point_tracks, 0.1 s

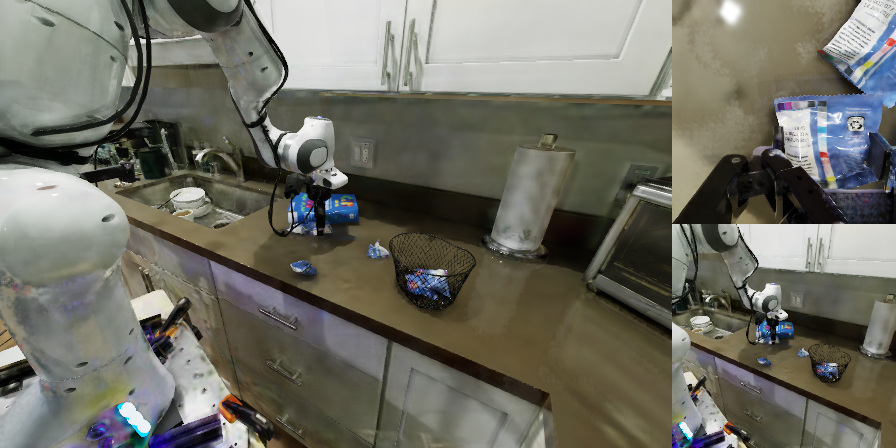R -53 15 908, -2 86 51, -10 -51 85, 59. Camera 448, 1 -89 -45
0: (319.4, 195.5, 0.847)
1: (320.5, 235.0, 0.875)
2: (319.3, 222.4, 0.942)

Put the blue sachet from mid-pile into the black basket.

0: (323.8, 185.6, 0.814)
1: (324.3, 223.8, 0.859)
2: (323.6, 217.6, 0.892)
